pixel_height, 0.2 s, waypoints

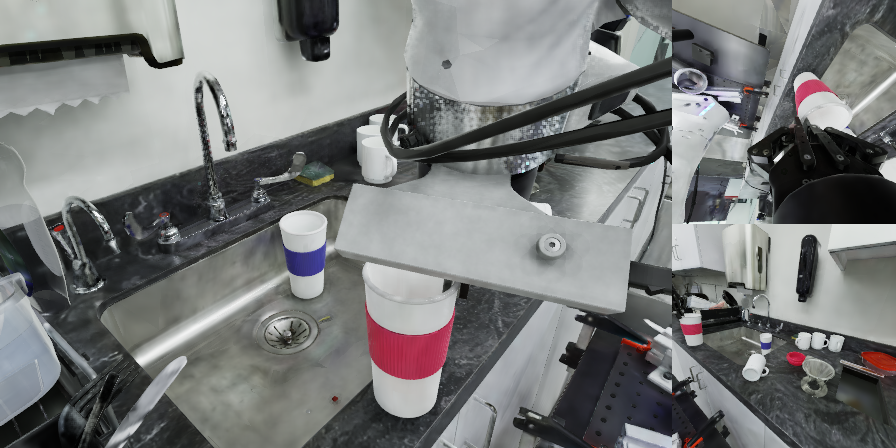R 102 235 314, 11 93 35, -93 -3 37, 6. Camera 410, -1 49 87, 100 2 0

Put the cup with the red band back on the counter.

R455288164501501501494
